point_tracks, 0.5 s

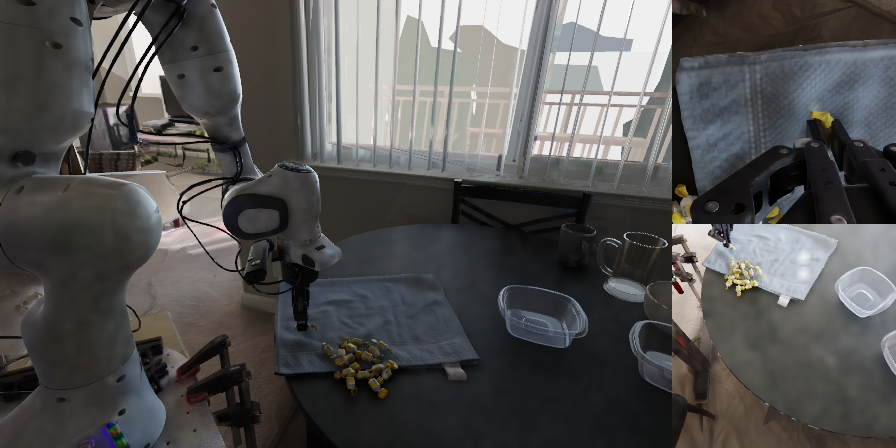R -74 214 817, -1 92 39, -6 -39 92, 13. Camera 557, 0 -92 -40
0: (300.3, 274.8, 0.770)
1: (301.6, 327.9, 0.802)
2: (302.0, 318.3, 0.832)

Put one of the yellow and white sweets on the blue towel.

0: (304.6, 277.3, 0.777)
1: (306.0, 328.1, 0.814)
2: (306.1, 322.2, 0.833)
